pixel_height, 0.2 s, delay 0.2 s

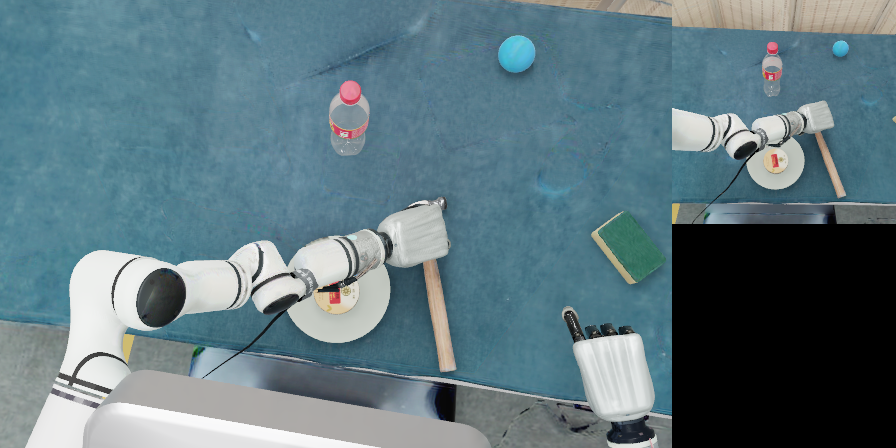R 339 915 20, -30 86 42, -42 -52 75, 48, tips -36 92 123, -53 133 137, -39 79 76, -54 83 61, -64 75 55. L 120 1028 161, 0 100 3, 98 -1 18, 40, tips -4 86 132, 13 122 148, 18 84 88, 28 75 78, 50 74 68. Camera 1107, 0 98 19, 100 0 0

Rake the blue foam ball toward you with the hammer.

R522343145513467458498 L343229115500485500506t500501499
